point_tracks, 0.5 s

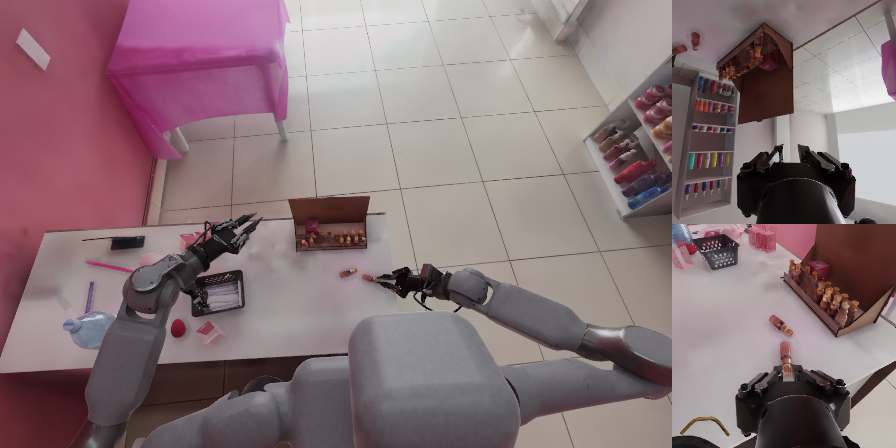R 135 181 1051, -70 6 72, 34 -85 40, 14. L -209 -17 860, 60 -54 59, -77 -58 26, 21. Camera 1045, -1 -43 -90
0: (409.8, 282.8, 0.965)
1: (376.4, 285.2, 1.044)
2: (379.3, 275.6, 1.058)
10: (219.6, 243.5, 0.789)
11: (251.2, 213.0, 0.865)
12: (262.2, 221.8, 0.854)

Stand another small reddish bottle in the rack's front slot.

0: (415.4, 281.2, 0.939)
1: (381.2, 281.8, 1.021)
2: (383.0, 275.9, 1.029)
10: (219.6, 243.5, 0.789)
11: (251.2, 213.0, 0.865)
12: (262.1, 221.8, 0.854)
